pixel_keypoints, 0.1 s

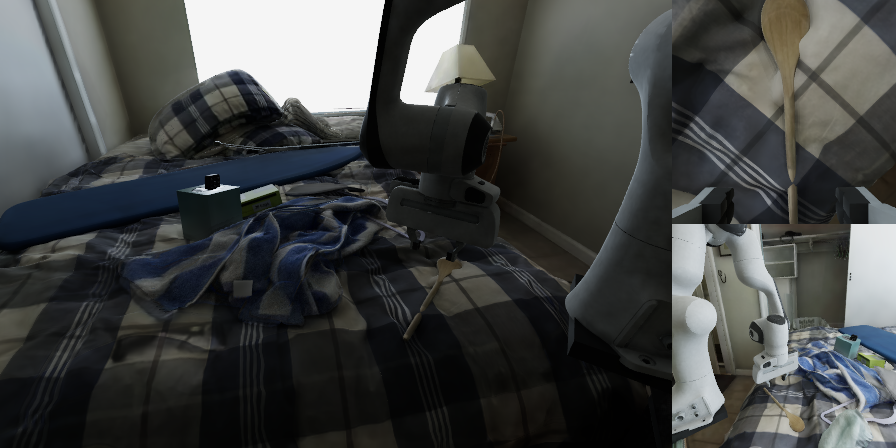R 185 48 623, -6 93 37, 81 26 -52, 57. Camera 518, -1 -89 -46

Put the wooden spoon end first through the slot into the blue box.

R609456505581536506616553515
